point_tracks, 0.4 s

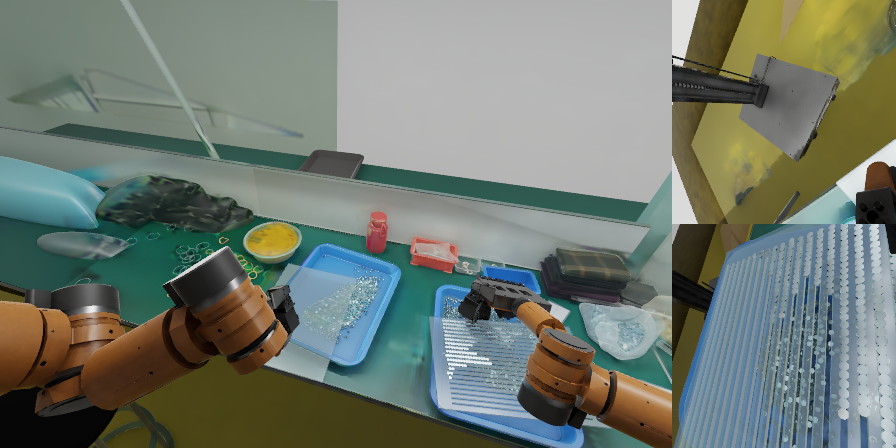R 355 265 847, -38 87 31, -66 -2 -75, 1, tips -98 -92 126, -87 -98 134, -57 -105 127, -37 -91 42, -19 -109 34. L -149 272 691, 37 89 25, -84 21 49, 46, tips -95 75 148, -101 122 151, -76 139 150, -37 91 42, -18 109 35. Base. Camera 1553, 0 -81 -59
0: (494.6, 287.2, 0.810)
1: (471.6, 323.1, 0.855)
2: (468.9, 324.8, 0.839)
3: (-0.098, -0.092, 0.126)
4: (-0.087, -0.098, 0.134)
5: (-0.057, -0.105, 0.127)
6: (-0.037, -0.091, 0.042)
7: (-0.019, -0.109, 0.034)
10: (242.3, 303.8, 0.661)
11: (255.9, 350.4, 0.707)
12: (278.5, 349.8, 0.674)
13: (-0.095, 0.075, 0.148)
14: (-0.101, 0.122, 0.151)
15: (-0.076, 0.139, 0.150)
16: (-0.037, 0.091, 0.042)
17: (-0.018, 0.109, 0.035)
base: (0.000, 0.000, 0.000)

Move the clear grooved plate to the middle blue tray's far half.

0: (491.5, 273.4, 0.844)
1: (466.7, 307.3, 0.889)
2: (464.1, 308.2, 0.874)
3: (-0.098, -0.093, 0.125)
5: (-0.057, -0.104, 0.127)
6: (-0.038, -0.091, 0.042)
10: (242.2, 303.7, 0.661)
11: (255.9, 350.3, 0.707)
12: (278.3, 349.7, 0.675)
13: (-0.095, 0.074, 0.149)
14: (-0.100, 0.121, 0.151)
15: (-0.076, 0.138, 0.149)
17: (-0.019, 0.109, 0.034)
